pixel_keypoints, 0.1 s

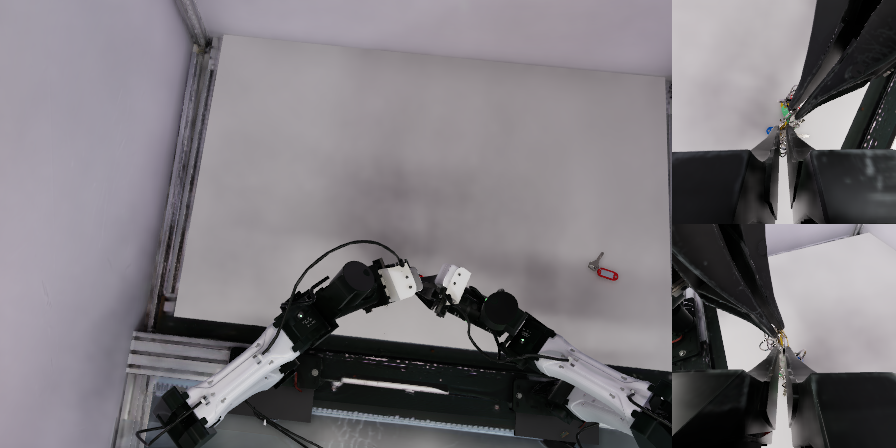R 144 111 1172, -88 -41 24, 46 -86 21, 1. L 108 104 1165, 77 -23 60, 35 93 -9, 3. Camera 1369, 0 -23 -97

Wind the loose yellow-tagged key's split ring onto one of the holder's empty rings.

R632626500573590501577579500 L510603494558586499555573499
